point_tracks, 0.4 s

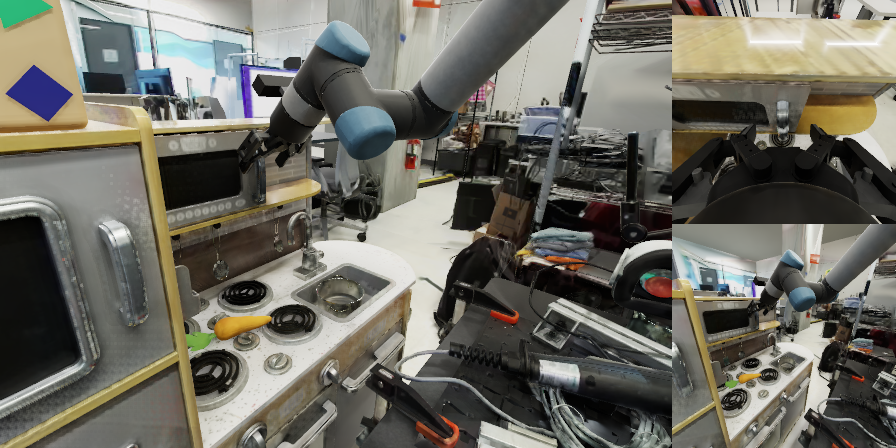R -148 -119 676, -57 50 65, 62 -26 74, 85. Camera 473, 3 -94 -35
0: (291.1, 124.1, 0.598)
1: (241.0, 168.9, 0.638)
2: (281.8, 162.1, 0.715)

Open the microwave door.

0: (289.8, 124.8, 0.601)
1: (239.5, 168.8, 0.641)
2: (280.4, 162.2, 0.718)
